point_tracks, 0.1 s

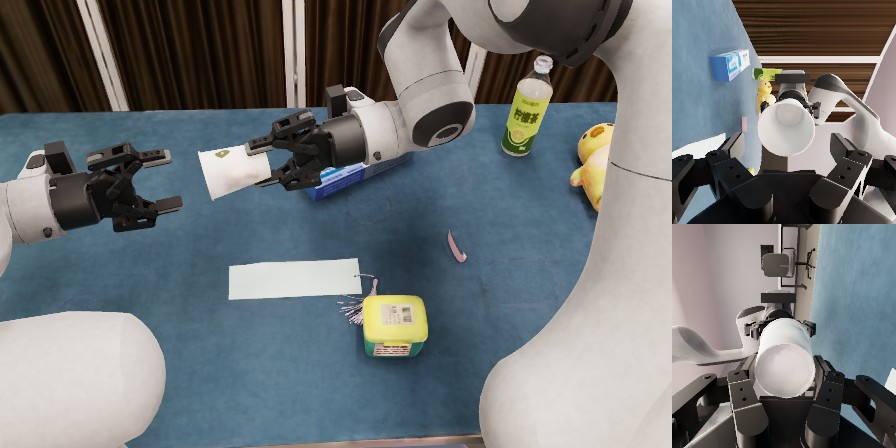R -113 -89 824, -95 27 -16, 5 64 77, 55. L -235 -62 802, 94 -23 24, 3 -65 -76, 85. Camera 747, 3 -65 -76
0: (336.5, 143.6, 0.843)
1: (255.0, 144.7, 0.795)
2: (263.0, 181.5, 0.853)
10: (84.3, 199.2, 0.774)
11: (164.9, 153.3, 0.762)
12: (178.8, 205.5, 0.842)

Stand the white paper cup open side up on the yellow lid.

0: (331.9, 146.6, 0.858)
1: (253.2, 143.8, 0.802)
2: (257.5, 181.0, 0.859)
10: (84.4, 199.3, 0.774)
11: (165.0, 153.4, 0.762)
12: (179.0, 205.5, 0.842)
